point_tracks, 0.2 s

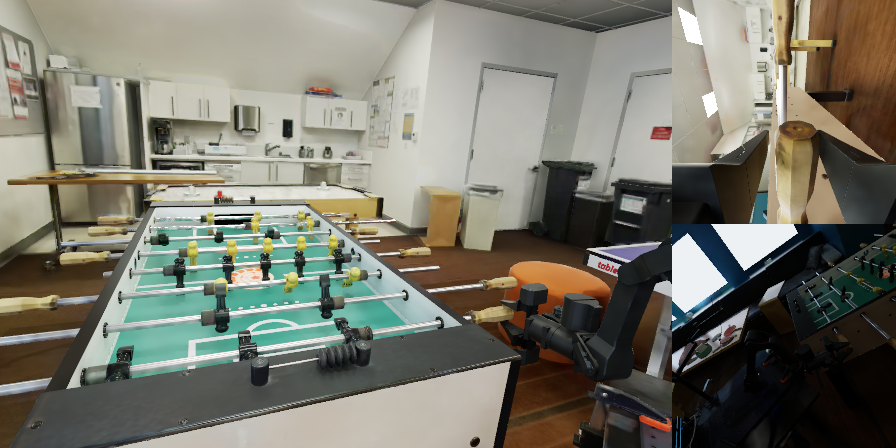R 413 216 885, -38 -17 91, -3 98 18, 43. Camera 478, 6 -97 -24
0: (548.8, 333.9, 0.776)
1: (505.5, 299.8, 0.879)
2: (502.6, 323.8, 0.890)

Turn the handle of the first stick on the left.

0: (552.2, 328.8, 0.791)
1: (510.3, 291.3, 0.894)
2: (506.2, 324.5, 0.908)
